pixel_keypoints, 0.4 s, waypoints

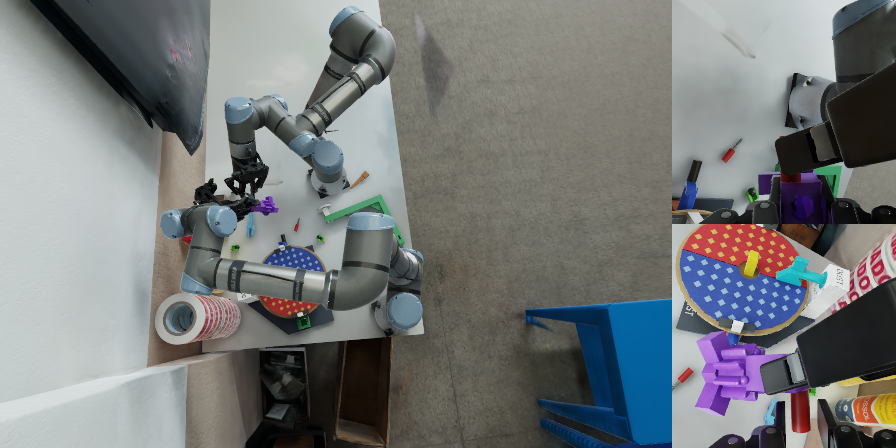R -286 -87 1177, -7 74 67, -85 30 -43, 26. L -266 -60 1176, 48 -20 85, 60 -63 -49, 27. Camera 1429, 0 -26 -96

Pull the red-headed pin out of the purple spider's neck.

R410416503422459505406465501 L392482501421470506418476495
